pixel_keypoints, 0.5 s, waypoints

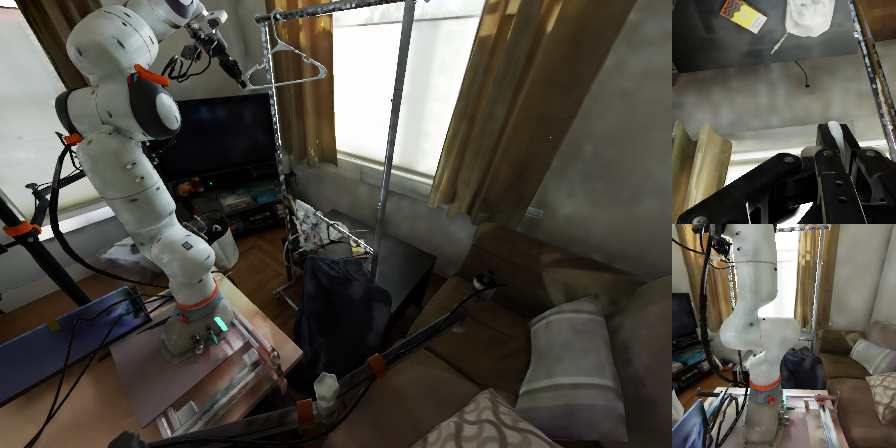R -353 -527 911, 39 53 75, -62 -45 64, 7. Camera 1068, 0 -82 -57

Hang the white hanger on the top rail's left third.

R383242499411293486404291513
